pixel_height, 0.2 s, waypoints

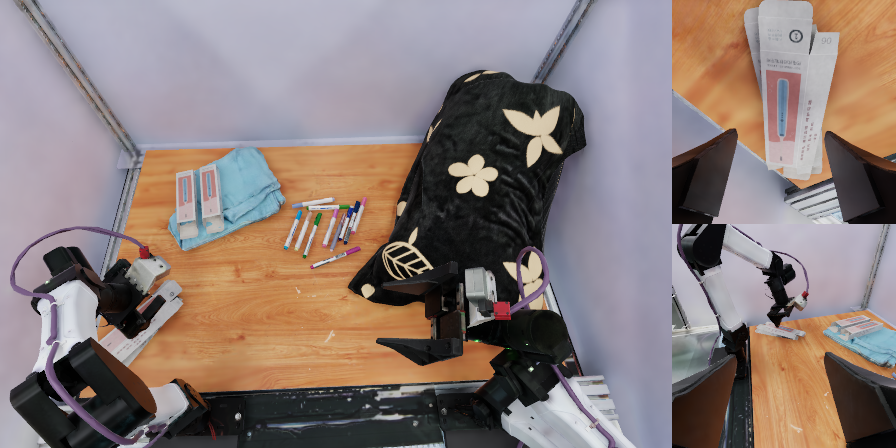R 87 566 163, -96 -24 13, 13 2 99, 81. L -445 826 237, 9 95 29, 76 13 -64, 87. Camera 902, 1 87 49, 100 -1 0

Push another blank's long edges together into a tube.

R389312336500500500501 L136312079501503498501
